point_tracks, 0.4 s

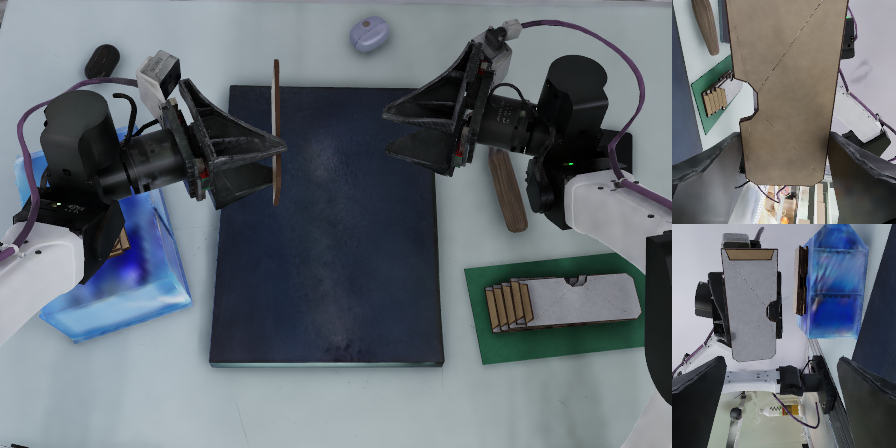R 69 -109 780, -95 -25 19, 10 34 94, 83. L -72 -71 737, 90 -32 29, 15 -39 -91, 62. Camera 880, 0 -39 -92
0: (502.3, 152.1, 0.757)
1: (396.2, 104.4, 0.732)
2: (397.6, 147.6, 0.829)
10: (159.4, 191.7, 0.702)
11: (271.5, 137.9, 0.700)
12: (266.4, 174.8, 0.774)

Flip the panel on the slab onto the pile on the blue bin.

0: (543.6, 173.9, 0.737)
1: (423.6, 156.3, 0.729)
2: (442.4, 170.2, 0.827)
10: (108.7, 192.4, 0.665)
11: (229.6, 160.0, 0.715)
12: (205.2, 192.7, 0.766)
